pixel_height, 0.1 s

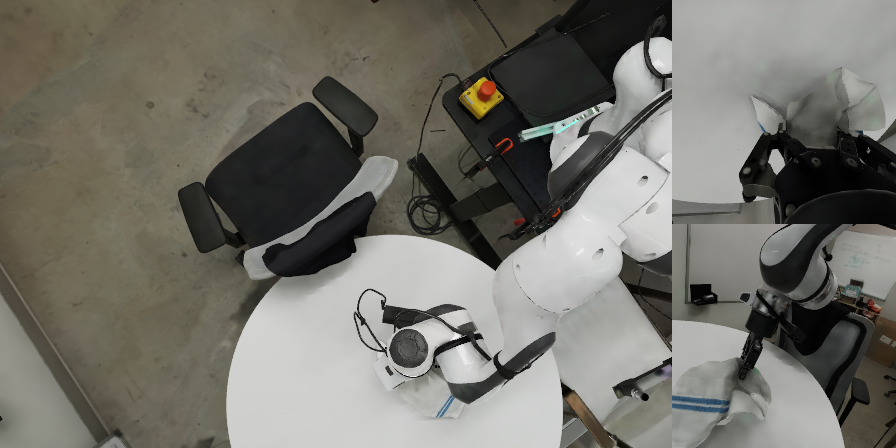R 198 1122 -222, 19 95 -24, 96 -23 -14, 68. Camera 1210, 0 99 11, 100 0 0

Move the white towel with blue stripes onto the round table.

R409363061495502501461
